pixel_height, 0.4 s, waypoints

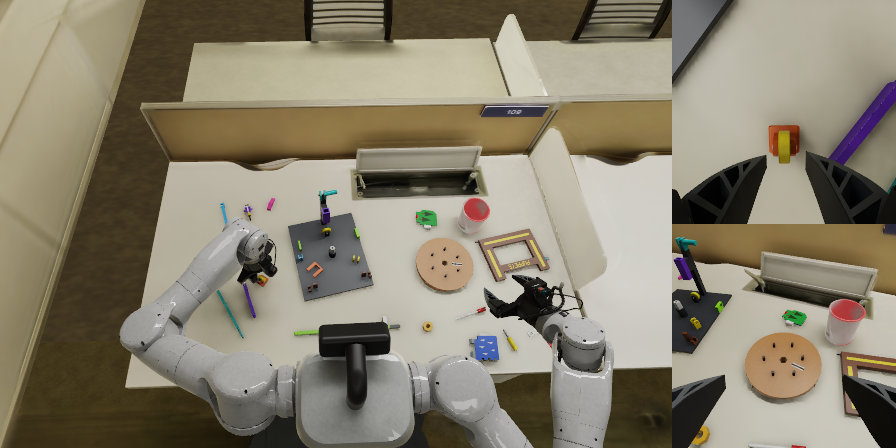R 450 1027 382, -34 56 76, 91 0 41, 89. L -227 1210 488, 0 100 0, -55 0 -83, 40. Camera 1272, 1 87 48, 100 -1 0

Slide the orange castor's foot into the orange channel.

L260276046501500501494
